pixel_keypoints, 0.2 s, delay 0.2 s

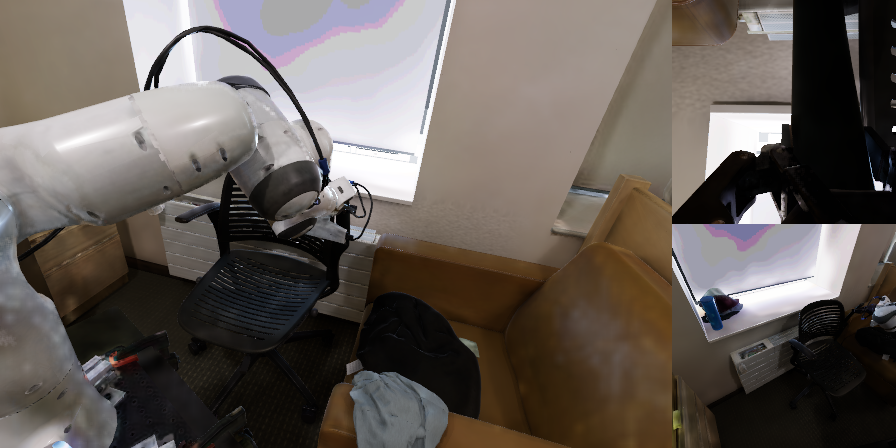R 21 -54 1091, 28 4 96, -93 -24 28, 53. Camera 523, 8 -87 -48

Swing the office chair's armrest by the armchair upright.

R494477510509483514500479504
